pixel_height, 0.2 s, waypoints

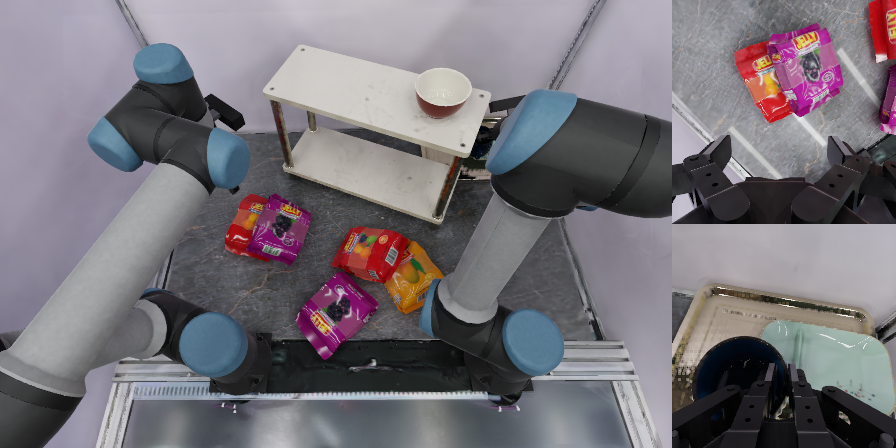R 411 813 756, 1 78 63, 99 -11 11, 11. L -281 635 488, -1 100 1, 76 1 -65, 85. Camera 947, -4 86 50, 100 5 0

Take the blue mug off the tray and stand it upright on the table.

R505150132499505500489 L221179313
